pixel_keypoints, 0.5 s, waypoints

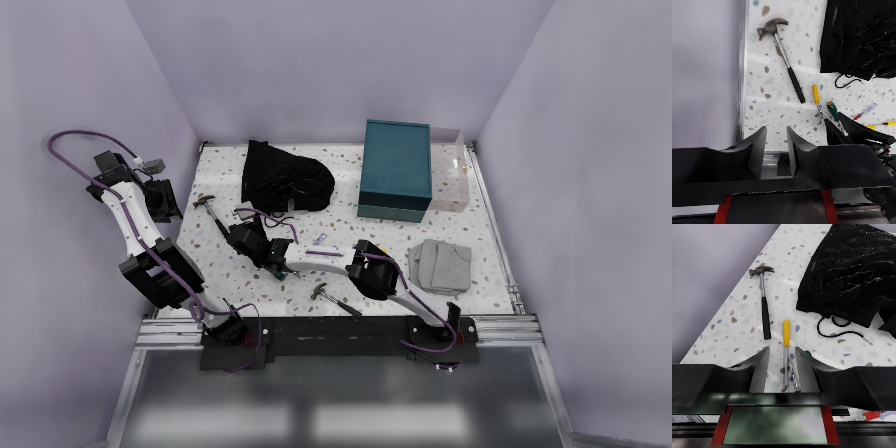R -284 35 972, -50 -44 74, 86 -36 37, 42. L -467 -22 887, 2 8 100, 97 -23 0, 30. Camera 964, 0 -49 -87

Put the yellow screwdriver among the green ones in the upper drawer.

R421543569402521567417512561 L313481500347486500330492500
